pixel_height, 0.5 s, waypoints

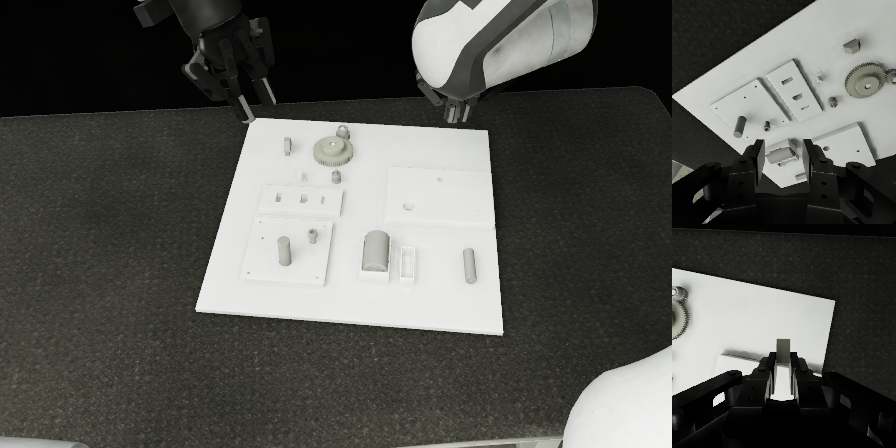R 160 583 747, 0 97 26, 100 -2 7, 11. L -111 525 693, 36 90 -26, 59 0 81, 33. Camera 706, -1 74 67, 100 1 0

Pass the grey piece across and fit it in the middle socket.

R413127123501458502489 L306116156500496499501
